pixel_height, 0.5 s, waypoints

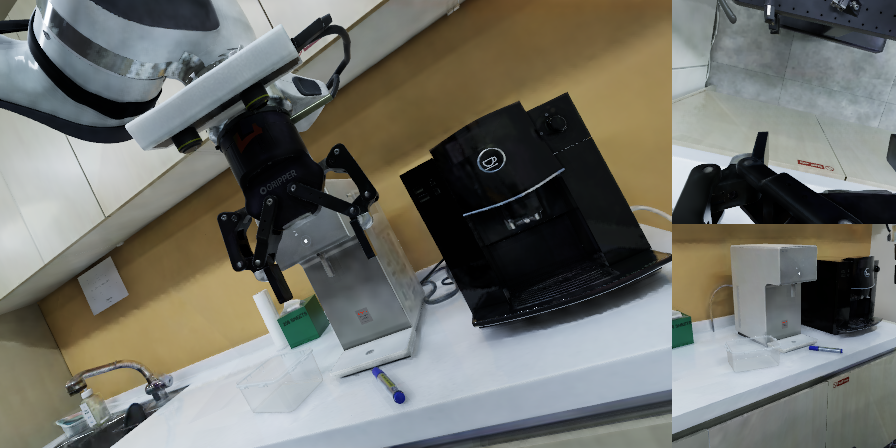R -24 35 302, 0 99 -11, -98 2 19, 88. Camera 273, 2 -3 100, 89 45 0

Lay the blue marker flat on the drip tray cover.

R341335138544465480500
